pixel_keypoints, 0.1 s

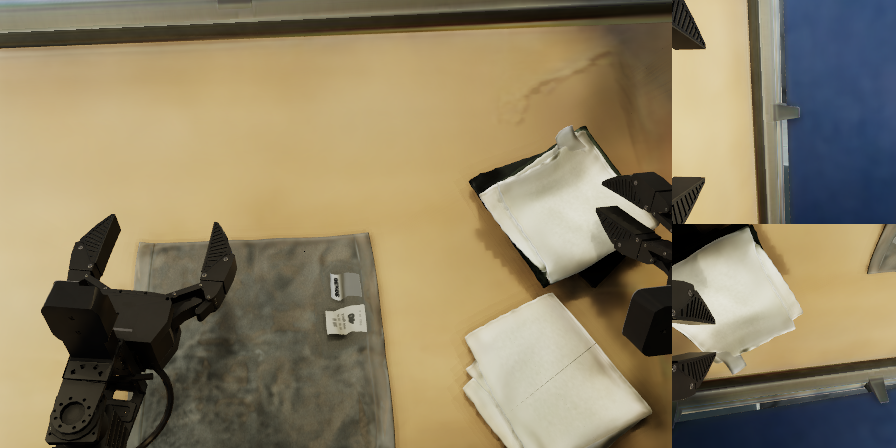R 304 -26 718, -28 -44 85, 4 -89 -45, 27. L -182 -11 730, 9 -77 64, 100 8 -5, 108. Camera 790, 0 -42 -91

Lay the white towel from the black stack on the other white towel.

R869567500788521501791468505
